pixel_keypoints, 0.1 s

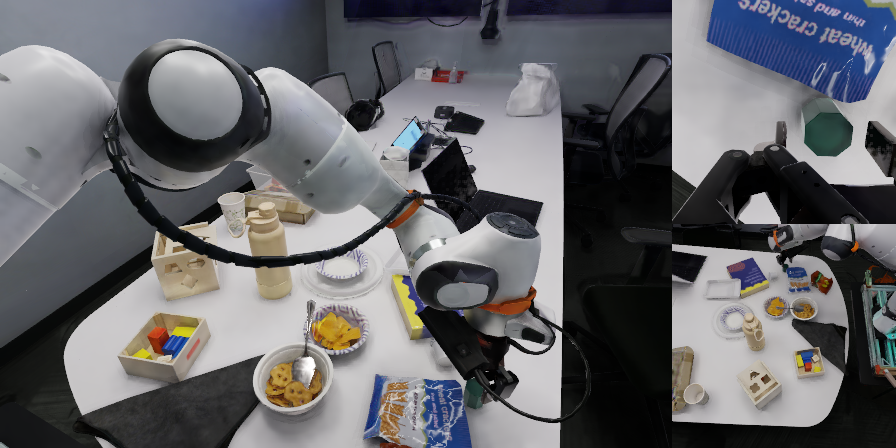R 258 295 676, 5 86 51, -29 -47 83, 60. Camera 677, -4 -85 -53

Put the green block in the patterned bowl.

R651673510655770510626711514
